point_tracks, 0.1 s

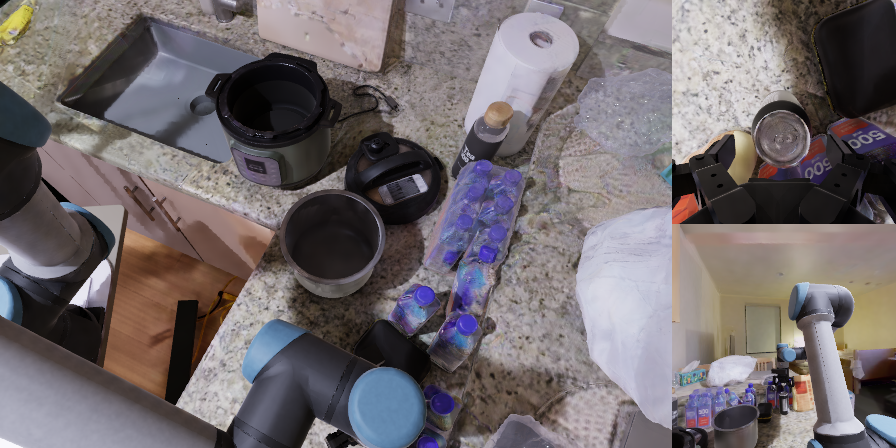R 51 310 673, 0 46 89, 87 -43 22, 80. Camera 878, 0 -45 -89
0: (375.1, 417.6, 0.566)
1: (341.1, 439.3, 0.662)
2: (395.6, 405.1, 0.684)

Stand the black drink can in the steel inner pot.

0: (374.4, 417.3, 0.580)
1: (341.2, 438.6, 0.675)
2: (394.5, 405.1, 0.697)
